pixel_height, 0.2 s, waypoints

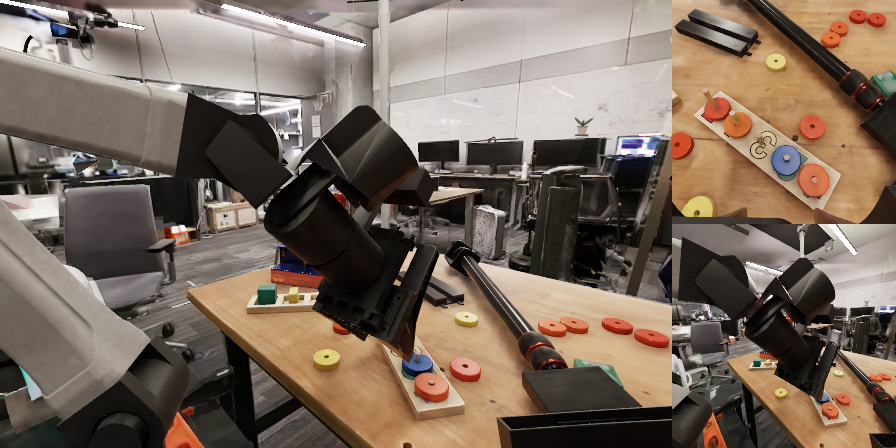R 45 202 327, 53 69 49, 69 -2 -72, 58. Camera 276, -1 21 98, 100 3 0

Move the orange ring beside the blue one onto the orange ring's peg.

R397347075504475501501
